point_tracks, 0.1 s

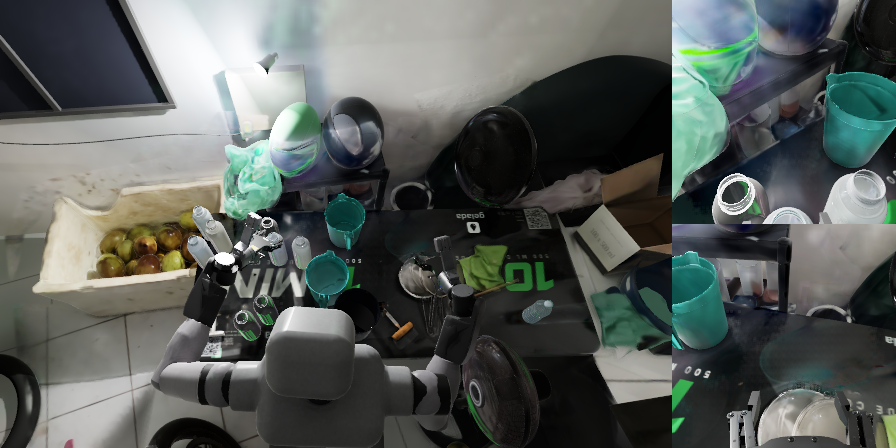R 313 105 1321, -17 -41 89, 98 -20 10, 70. L -232 47 1396, 40 -34 85, 87 44 -24, 66. Camera 1448, 0 -48 -87
0: (442.8, 273.4, 1.214)
1: (415.3, 257.6, 1.317)
2: (440.6, 252.1, 1.325)
10: (251.9, 250.1, 1.294)
11: (281.5, 242.3, 1.386)
12: (261.7, 231.6, 1.407)

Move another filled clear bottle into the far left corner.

10: (253.4, 249.6, 1.299)
11: (278.2, 239.1, 1.395)
12: (267.7, 233.5, 1.406)
